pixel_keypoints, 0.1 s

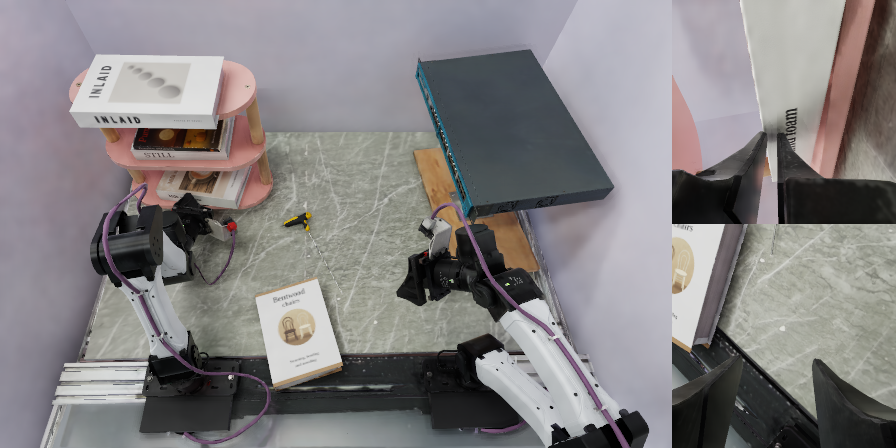R 158 131 865, -65 0 76, 74 -27 62, 53. L -389 -67 1082, 11 -69 71, -7 71 70, 9. Camera 966, 2 -52 -85

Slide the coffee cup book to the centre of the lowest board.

R622602500563600502582583498 L337518498356476497354467503
